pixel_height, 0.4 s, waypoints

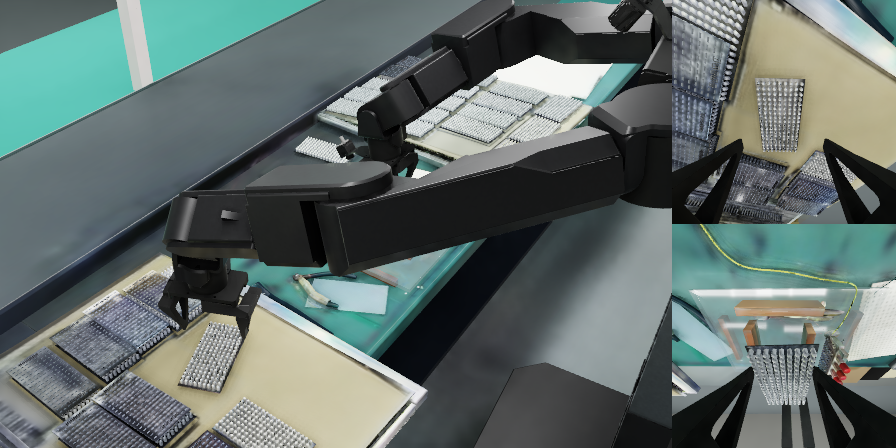R 105 787 1106, 17 98 -13, 59 0 81, 68. L -185 789 772, 0 100 -1, 98 0 -21, 92. Camera 892, 0 61 79, 100 0 0

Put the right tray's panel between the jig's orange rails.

R391206090500500500488 L214332090500501500501
